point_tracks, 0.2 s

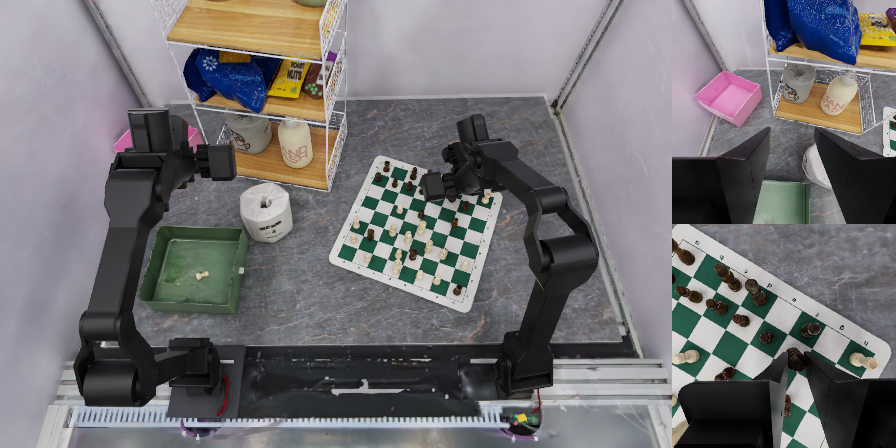R 282 -78 1057, -3 17 98, 99 -15 5, 13. L -268 -128 843, 1 -34 94, 100 -3 -2, 39. Camera 946, -3 -50 -87
0: (472.2, 176.7, 0.939)
1: (448.6, 191.9, 1.056)
2: (462.4, 189.8, 1.058)
10: (171.0, 170.8, 0.730)
11: (209.1, 155.5, 0.842)
12: (177.8, 156.4, 0.843)

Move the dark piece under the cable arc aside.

0: (471.1, 179.1, 0.945)
1: (448.9, 194.0, 1.063)
2: (460.6, 192.2, 1.064)
10: (171.0, 170.7, 0.730)
11: (209.4, 155.4, 0.842)
12: (177.7, 156.4, 0.843)
